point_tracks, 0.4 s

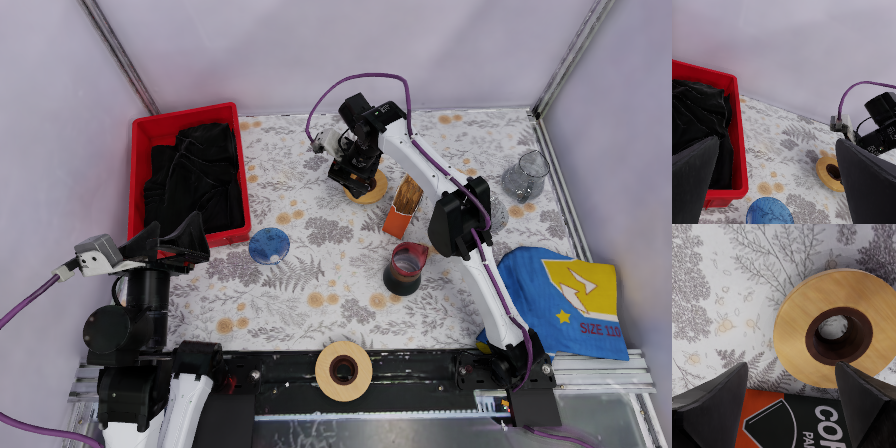R 57 -102 972, -30 35 89, 33 -83 44, 67. L -268 -2 632, -7 -95 29, 90 -19 -38, 87. Camera 892, -2 -48 -88
0: (377.7, 159.3, 0.866)
1: (353.3, 197.1, 0.952)
2: (363.7, 169.9, 0.991)
10: (167.8, 297.0, 0.597)
11: (196.9, 216.5, 0.611)
12: (148.3, 228.8, 0.652)

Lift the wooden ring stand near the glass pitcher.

0: (377.2, 162.3, 0.876)
1: (353.1, 199.3, 0.964)
2: (363.3, 172.3, 1.002)
10: (167.8, 297.0, 0.597)
11: (196.9, 216.4, 0.611)
12: (148.2, 228.8, 0.652)
